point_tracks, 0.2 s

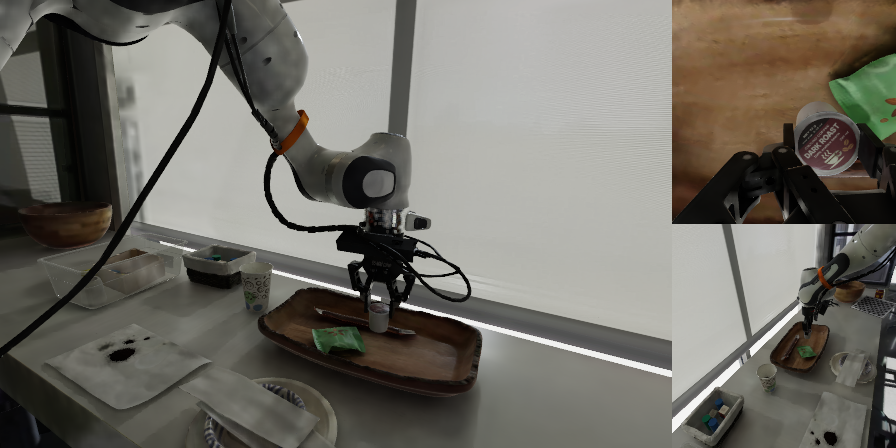R 89 175 714, -3 97 23, -91 -12 39, 48. Camera 445, 4 -97 -23
0: (382.9, 253.8, 0.686)
1: (395.8, 313.2, 0.700)
2: (363.8, 306.0, 0.727)

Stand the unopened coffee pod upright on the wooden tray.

0: (399.5, 259.8, 0.683)
1: (402.1, 317.5, 0.704)
2: (388.5, 314.4, 0.715)
